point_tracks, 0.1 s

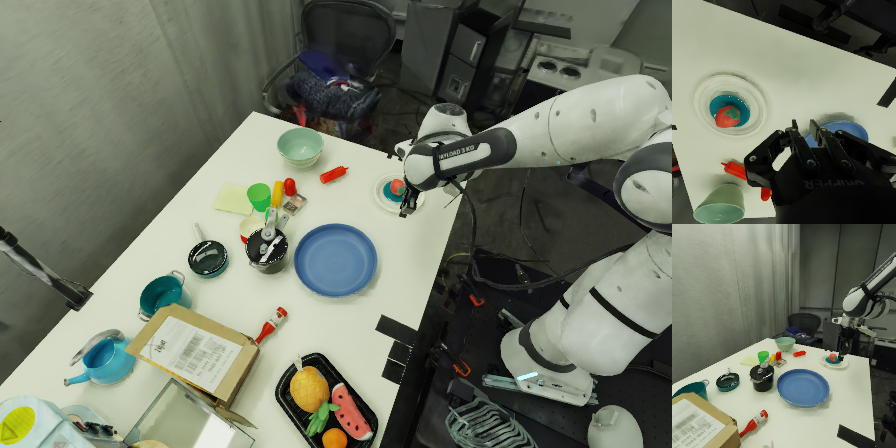R 201 -41 1032, -14 62 77, -19 75 -64, 28. Camera 955, 0 -56 -83
0: (416.7, 181.1, 0.940)
1: (404.4, 204.5, 1.048)
2: (403.4, 216.2, 1.017)

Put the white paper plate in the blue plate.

0: (416.3, 170.0, 0.962)
1: (405.2, 195.7, 1.067)
2: (403.3, 206.1, 1.035)
